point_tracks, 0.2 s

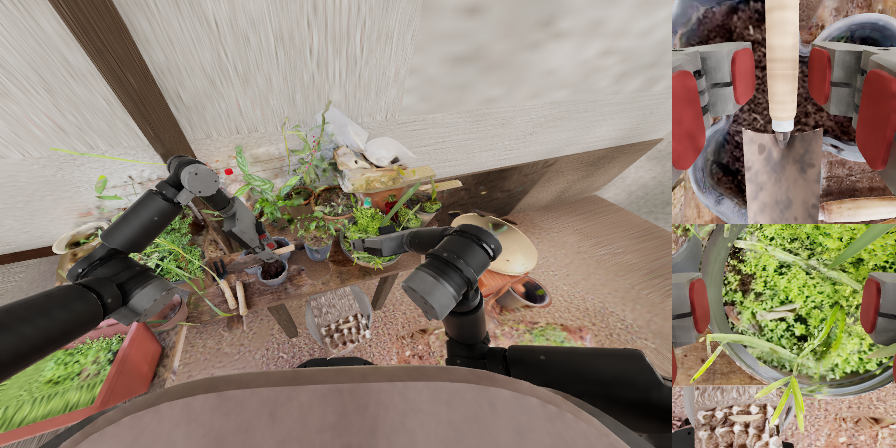R 124 59 667, -15 8 98, 97 -17 17, 106. L -250 115 751, 23 58 79, 34 71 -62, 42. Base. Camera 702, 0 -68 -73
0: (384.8, 241.0, 0.548)
1: (353.9, 243.9, 0.656)
2: (387.3, 237.5, 0.677)
10: (256.9, 237.2, 0.657)
11: (274.6, 259.2, 0.732)
12: (272.6, 246.8, 0.770)
base: (0.000, 0.000, 0.000)

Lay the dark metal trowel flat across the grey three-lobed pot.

0: (384.7, 241.0, 0.549)
1: (353.9, 243.8, 0.656)
2: (387.3, 237.5, 0.677)
10: (255.6, 236.1, 0.652)
11: (273.2, 258.1, 0.728)
12: (271.4, 246.2, 0.764)
